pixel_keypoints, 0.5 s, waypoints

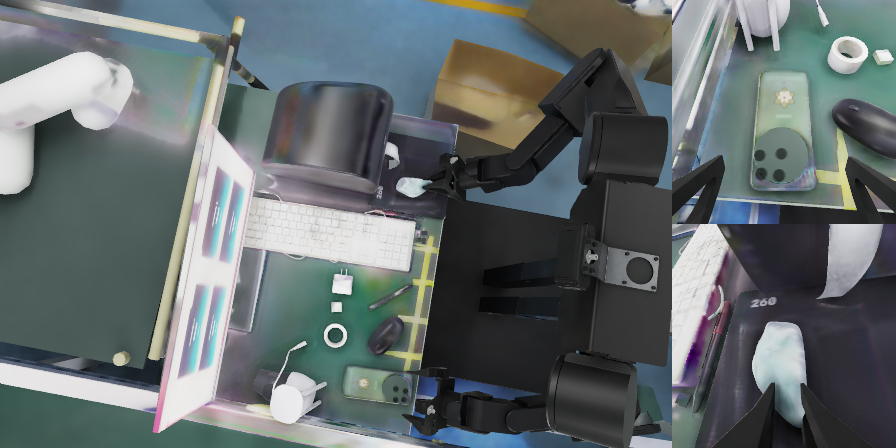R 231 -101 1267, -82 11 56, 13 -92 38, 18. L 167 383 1130, -75 0 66, 13 -98 14, 92. Camera 1260, 1 -15 -99

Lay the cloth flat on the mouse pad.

R637429500589463494592420507 L622772500576712501571794500
